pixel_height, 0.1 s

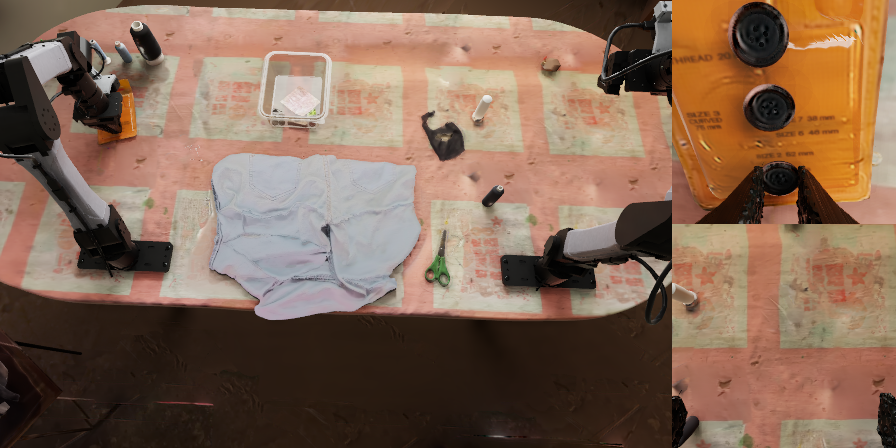R 528 656 521, 3 88 47, 100 -1 -5, 94. L -536 941 605, 1 100 -3, 99 -1 11, 19. Camera 962, 0 94 35, 100 0 0

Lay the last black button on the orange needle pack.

R629082306 L115128022501500500497
